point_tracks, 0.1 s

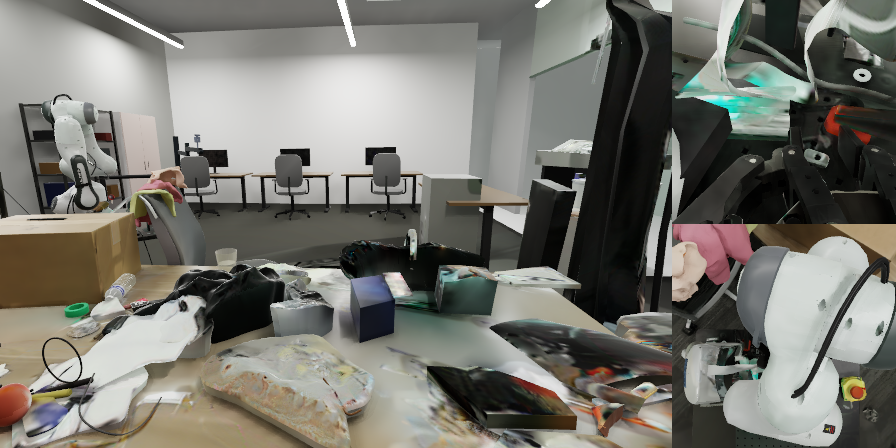R -1184 37 1931, 46 40 79, 85 5 -52, 28. Camera 540, 0 -98 -22
0: (100.5, 221.9, 1.836)
1: (119.9, 230.4, 1.944)
2: (124.5, 230.9, 1.918)

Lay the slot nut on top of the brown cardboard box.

0: (100.1, 223.1, 1.837)
1: (119.6, 231.5, 1.945)
2: (124.2, 231.9, 1.919)
